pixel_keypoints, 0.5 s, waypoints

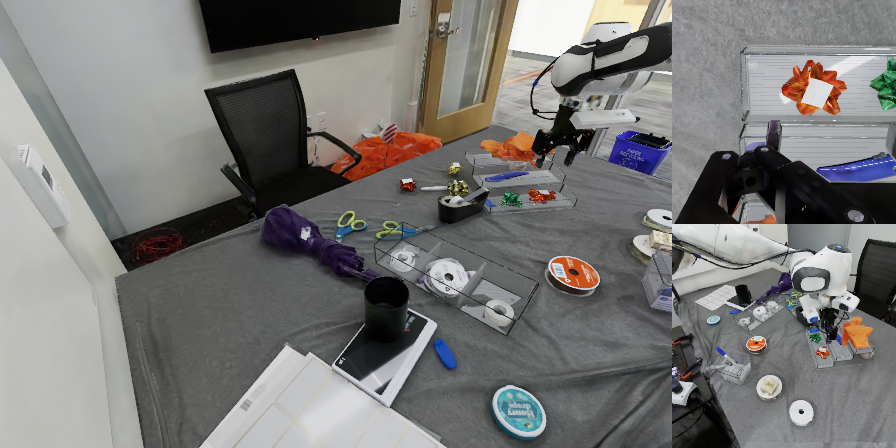R 604 -165 957, 2 79 62, -100 6 -4, 79. Camera 600, -5 -79 -61

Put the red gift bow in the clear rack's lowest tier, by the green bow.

R735352492738412490701416491
